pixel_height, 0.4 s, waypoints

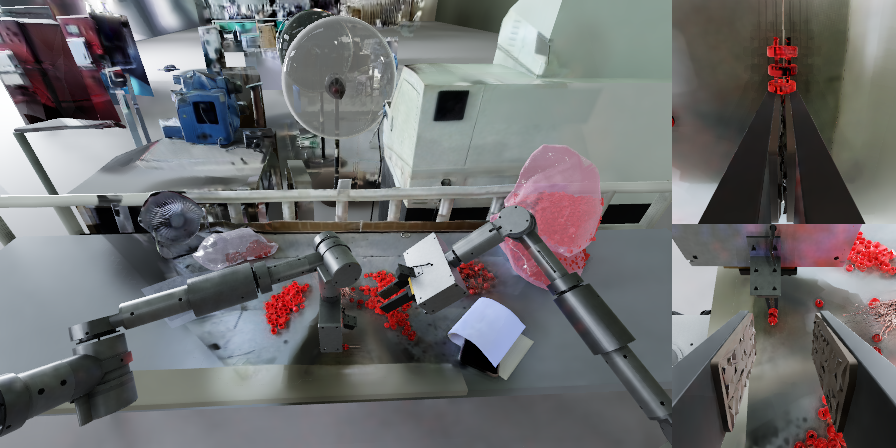R 110 533 470, -71 71 -1, -1 0 100, 29. L -5 662 452, 3 100 -1, 0 -1 -100, 0. Base. Camera 694, 0 58 82, 100 0 0

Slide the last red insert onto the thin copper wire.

R387300161500500500501 L334346025501501503499 B500500500
